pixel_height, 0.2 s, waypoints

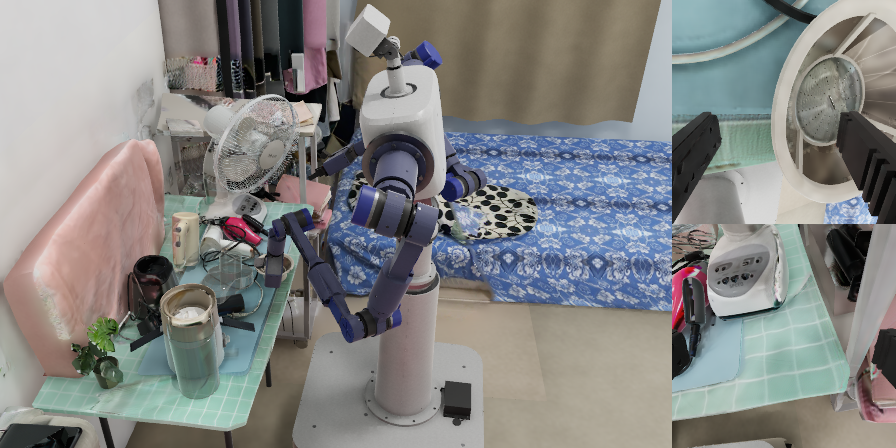R -68 1226 2095, -83 56 7, 24 23 94, 82. L -188 1328 1681, -13 89 45, 2 -45 89, 51. Base. Camera 1388, 0 56 83, 100 0 0

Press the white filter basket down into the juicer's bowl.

R316173162 L273275053500500501493 B500500500
